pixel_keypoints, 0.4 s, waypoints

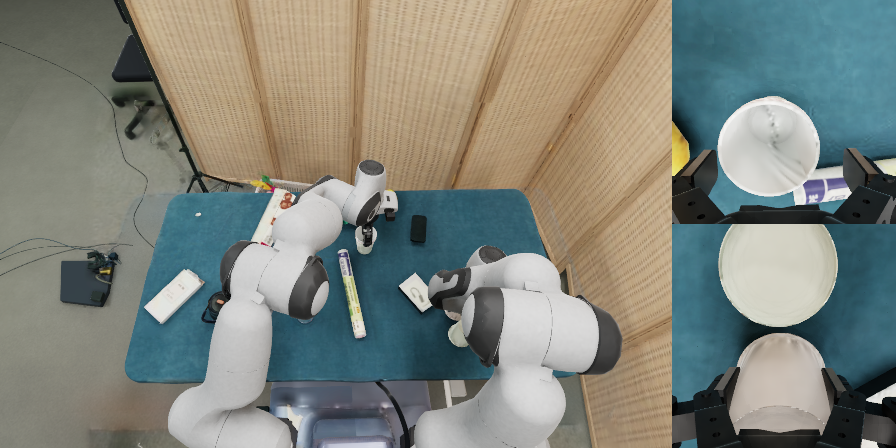R 388 262 1251, 1 56 83, -100 3 -1, 54. L 99 30 1338, 1 56 83, 4 83 -56, 85. Camera 1249, -1 -55 -83

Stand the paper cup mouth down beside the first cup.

R633603507632625507612625507 L531483509531534507528492510
